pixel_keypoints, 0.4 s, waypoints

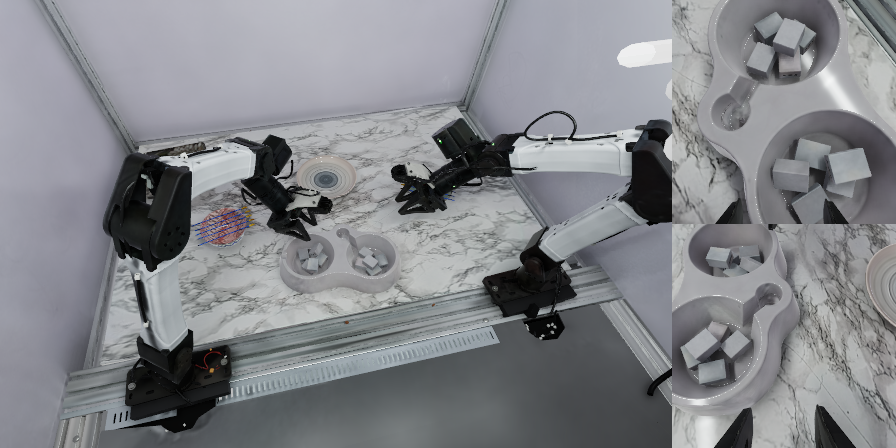R 157 -46 838, -74 46 50, -8 -79 61, 35. L -64 12 833, 59 62 52, -28 76 -58, 46. Camera 768, 0 -60 -80

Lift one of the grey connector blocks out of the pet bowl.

R616403524576453548575431540 L470459473489526499499496488
